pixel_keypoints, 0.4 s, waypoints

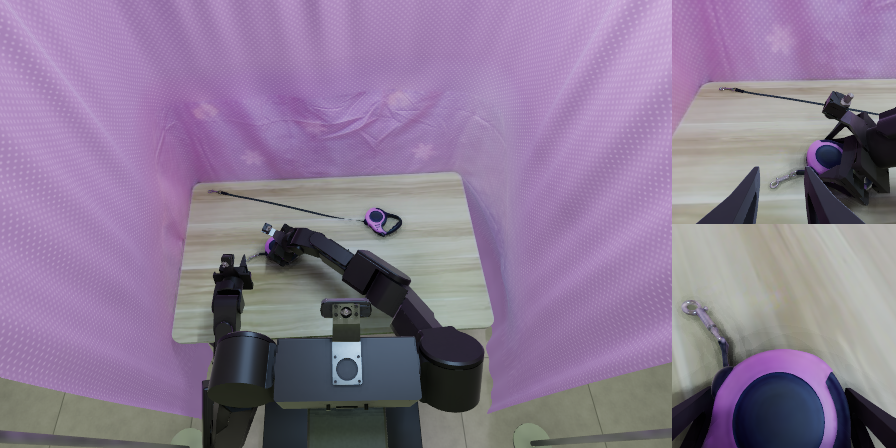R -207 78 1415, -60 16 78, 36 -82 44, 85. L -285 101 1213, -1 -67 74, 100 -1 0, 29. Camera 1289, -1 -49 -87

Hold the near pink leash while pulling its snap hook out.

R458528498432557495447512500 L396600500414551500394552500
